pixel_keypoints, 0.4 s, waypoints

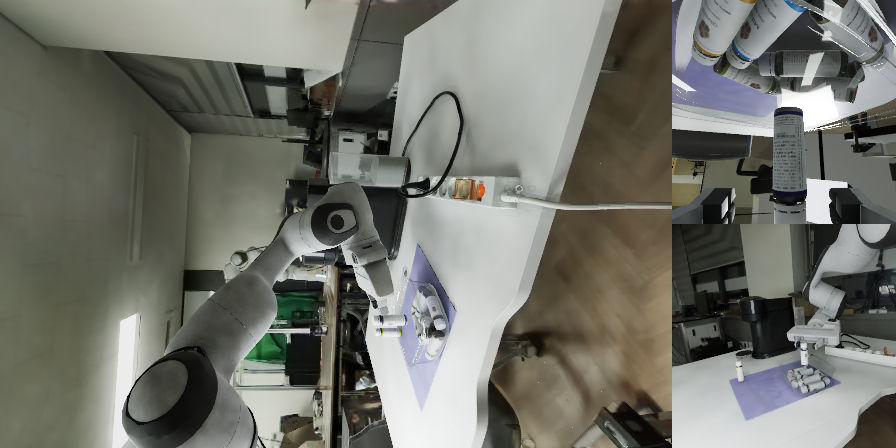R 98 186 742, 28 96 0, 13 -4 -99, 52. Camera 315, -99 -4 -11

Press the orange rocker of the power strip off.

R519522467537595463550596454
